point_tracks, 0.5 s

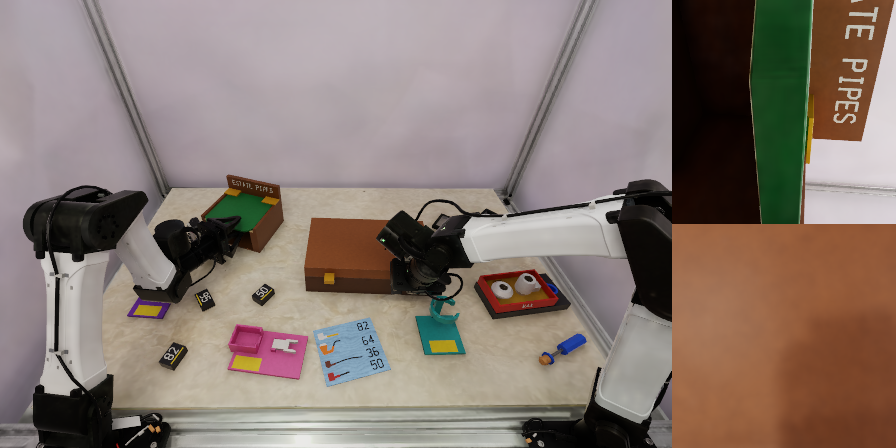R 162 131 729, 0 36 93, 100 2 -1, 48. L -254 8 849, 53 -47 70, 3 -82 -58, 42. Camera 638, 1 -76 -65
0: (422.3, 271.3, 0.617)
1: (393.9, 283.0, 0.729)
2: (424.8, 283.8, 0.728)
10: (198.8, 251.8, 0.765)
11: (235.5, 217.1, 0.832)
12: (238.8, 236.5, 0.867)

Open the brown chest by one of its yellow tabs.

0: (422.3, 271.3, 0.617)
1: (396.0, 283.0, 0.729)
2: (422.6, 283.7, 0.728)
10: (190.8, 257.3, 0.748)
11: (229.2, 221.2, 0.814)
12: (232.9, 240.9, 0.850)
